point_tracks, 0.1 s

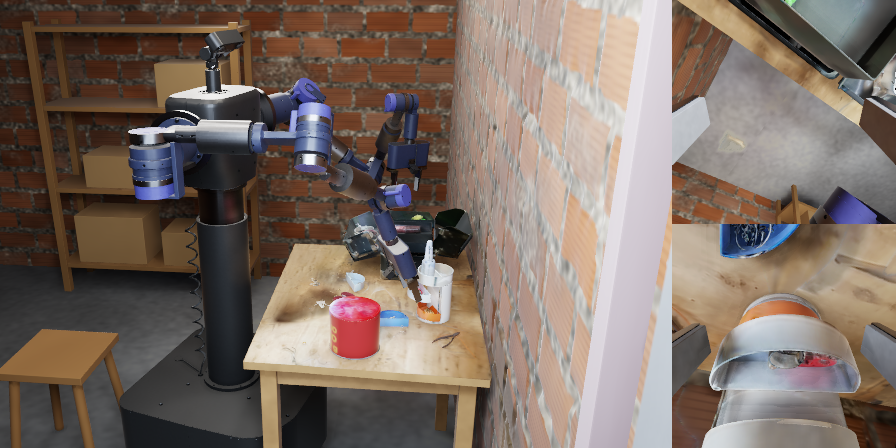R 216 191 1861, 36 84 41, -28 -33 90, 89. L 247 -126 2307, -5 93 36, -88 13 -46, 90. Camera 909, 0 -94 -34
0: (397.8, 256.3, 1.812)
1: (418.5, 298.5, 1.812)
2: (404.1, 282.5, 1.910)
10: (408.2, 156.1, 2.263)
11: (392.2, 190.3, 2.282)
12: (417.7, 187.0, 2.332)

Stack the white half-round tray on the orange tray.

0: (398.7, 256.4, 1.810)
1: (419.2, 298.4, 1.812)
2: (405.2, 282.8, 1.907)
10: (408.1, 156.1, 2.264)
11: (392.2, 190.3, 2.282)
12: (417.6, 187.0, 2.333)
